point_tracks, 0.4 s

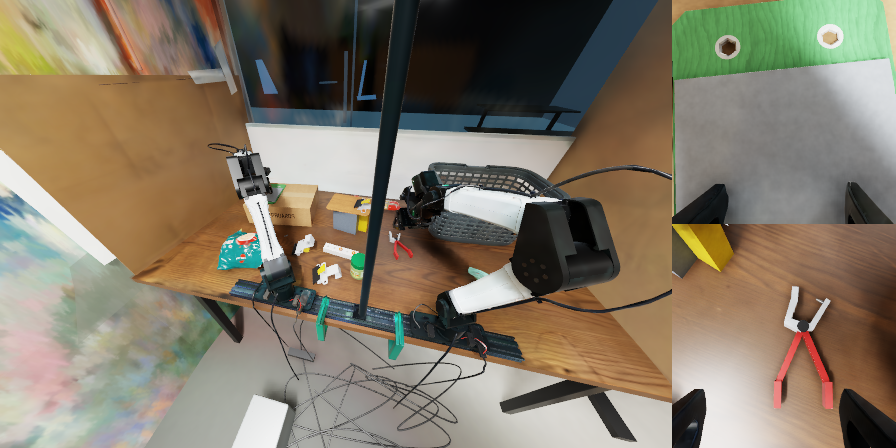R 257 1 715, -9 28 95, 99 -7 12, 70. L -365 -166 978, 9 33 94, 98 15 -15, 61. Camera 621, 0 -78 -63
0: (420.6, 213.5, 0.601)
1: (392.6, 225.1, 0.710)
2: (415.3, 223.4, 0.720)
10: (253.6, 179.1, 0.865)
11: (272.6, 192.9, 0.972)
12: (258.2, 191.0, 0.984)

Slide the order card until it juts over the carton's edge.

0: (423.2, 198.3, 0.558)
1: (392.8, 209.2, 0.671)
2: (416.8, 207.3, 0.680)
10: (256.4, 180.4, 0.861)
11: (274.6, 194.6, 0.968)
12: (259.7, 193.5, 0.977)
